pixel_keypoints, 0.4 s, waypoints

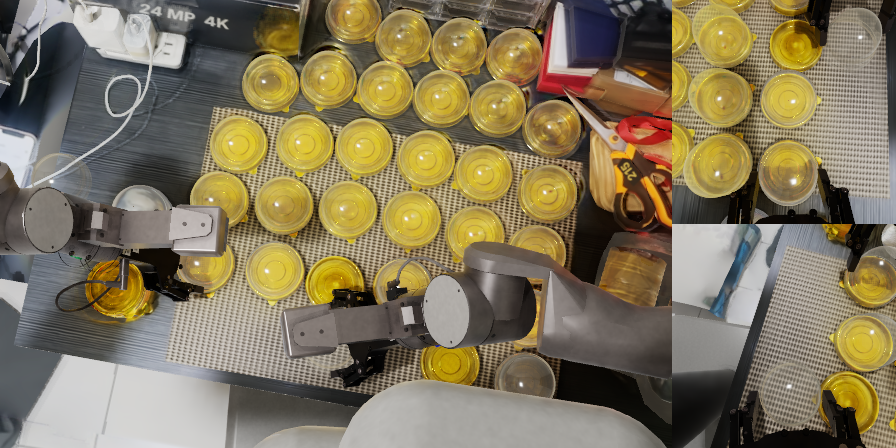R 2 130 1086, -49 23 84, -11 -97 20, 67. L -162 40 1101, 50 20 84, -6 98 -20, 61. Camera 1116, 0 -20 -98

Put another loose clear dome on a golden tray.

R563650498508724499501620497 L287521496356606496362496497
